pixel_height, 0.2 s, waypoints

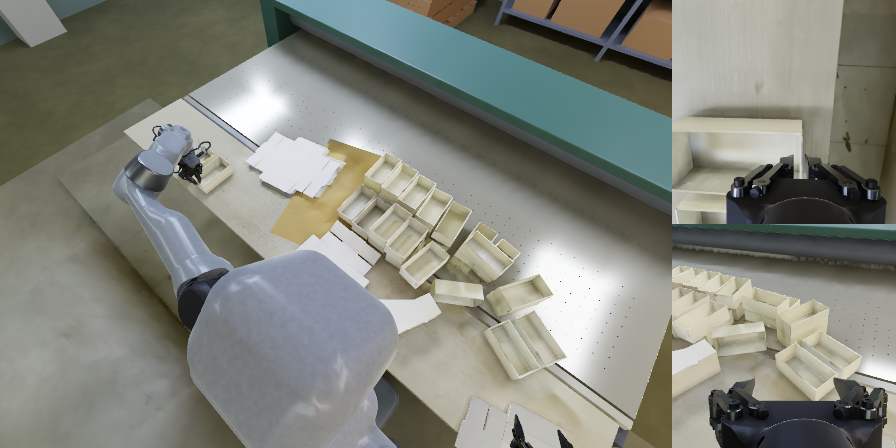R 442 832 -13, 26 57 78, 95 1 -32, 89. L -567 1046 827, -11 98 15, -63 5 -78, 15. Camera 1092, 0 86 52, 100 0 0

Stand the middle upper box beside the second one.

L198183047500500500501
